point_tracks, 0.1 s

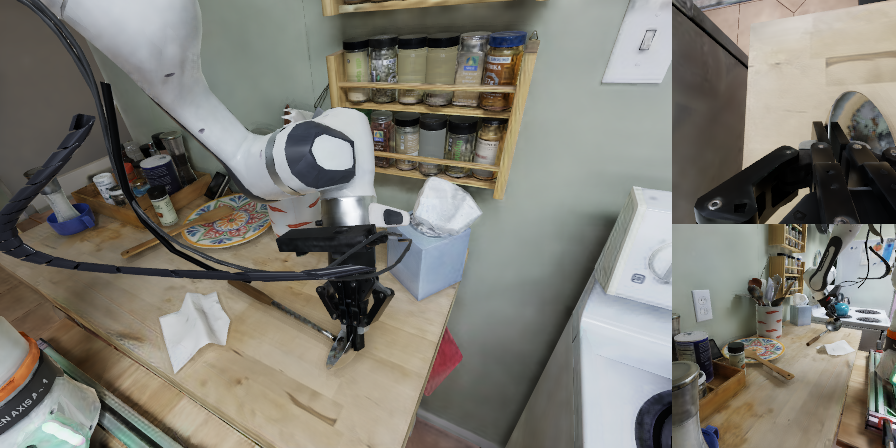R 30 179 503, 5 100 -1, -81 5 59, 7. Camera 513, -8 -81 -58
0: (351.7, 262.3, 0.504)
1: (363.4, 342.1, 0.495)
2: (348.3, 339.2, 0.511)

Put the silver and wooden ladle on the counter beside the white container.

0: (351.8, 263.6, 0.509)
1: (360.2, 342.4, 0.501)
2: (349.3, 340.1, 0.513)
